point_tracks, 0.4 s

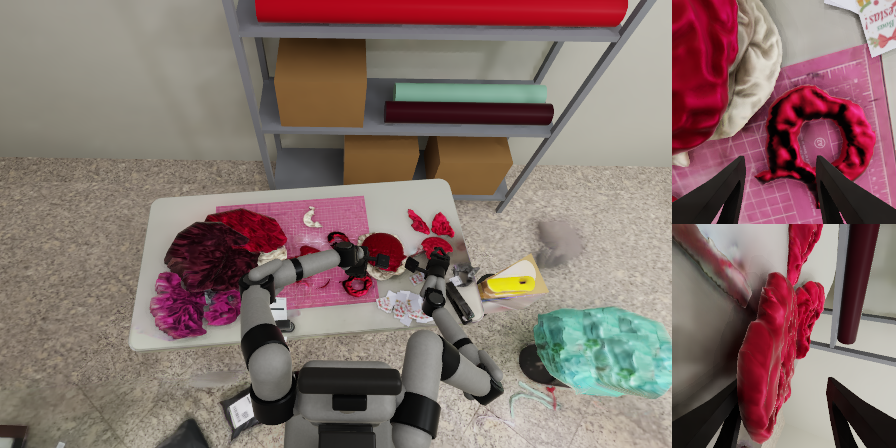R 372 114 1430, 25 -56 78, 11 -79 -60, 53. L 87 163 1377, 21 51 83, -18 86 -48, 45. Camera 1344, 0 -49 -87
0: (436.0, 277.2, 1.335)
1: (435.1, 262.4, 1.452)
2: (440.5, 247.6, 1.408)
10: (354.8, 255.4, 1.277)
11: (359.4, 278.9, 1.361)
12: (362.1, 262.0, 1.392)

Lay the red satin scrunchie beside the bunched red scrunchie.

0: (438.0, 272.5, 1.318)
1: (434.4, 265.9, 1.442)
2: (440.0, 248.2, 1.413)
10: (355.4, 258.4, 1.293)
11: (358.6, 281.5, 1.378)
12: (361.2, 264.5, 1.410)
